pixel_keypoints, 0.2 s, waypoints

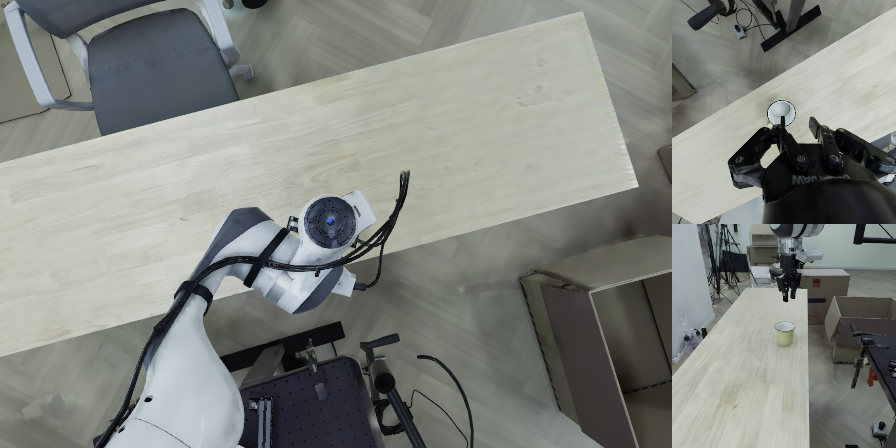R -32 22 861, -7 7 99, -96 -26 -5, 44. Camera 1097, 0 -4 -100

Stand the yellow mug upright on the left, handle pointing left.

R522470585526496571500472573
